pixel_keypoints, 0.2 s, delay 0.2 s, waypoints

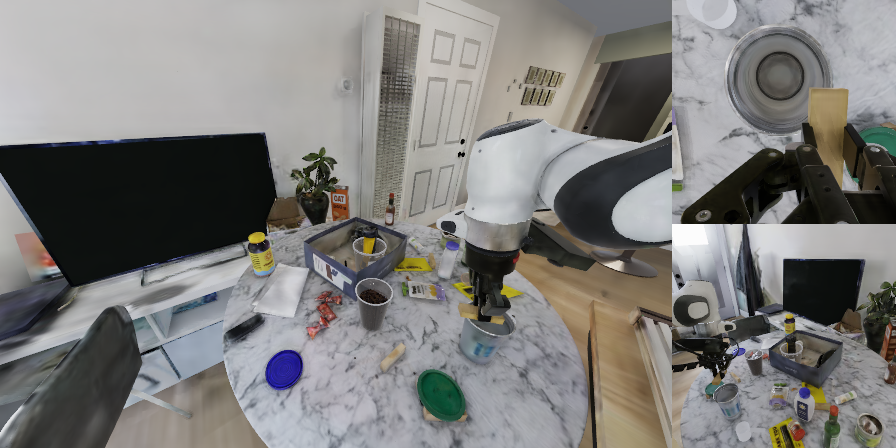R 298 176 428, 18 90 41, -25 44 -86, 25. Camera 530, -3 -90 -44

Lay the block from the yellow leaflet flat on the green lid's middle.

R631591420627658404630672450
